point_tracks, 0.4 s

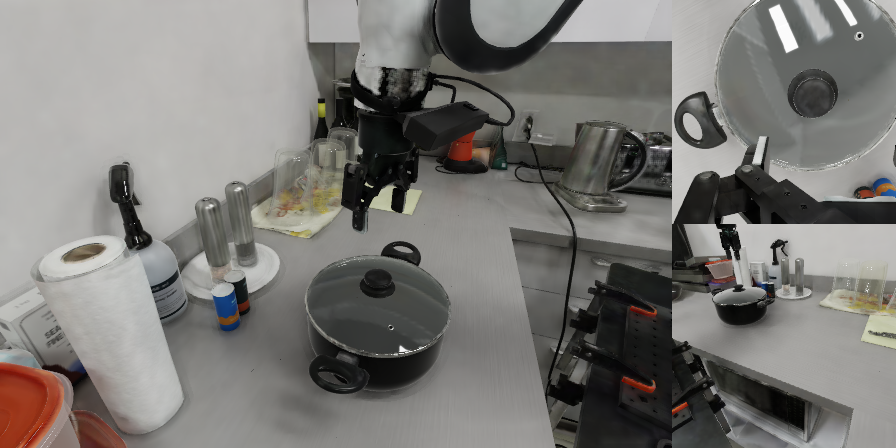R 66 -3 500, 0 87 49, -70 35 -62, 87. Camera 494, 0 -87 -48
0: (385.2, 143.1, 0.440)
1: (400.2, 210.1, 0.533)
2: (355.8, 235.0, 0.466)

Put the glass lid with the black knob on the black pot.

0: (387.8, 141.0, 0.439)
1: (402.2, 208.9, 0.531)
2: (358.3, 233.7, 0.463)
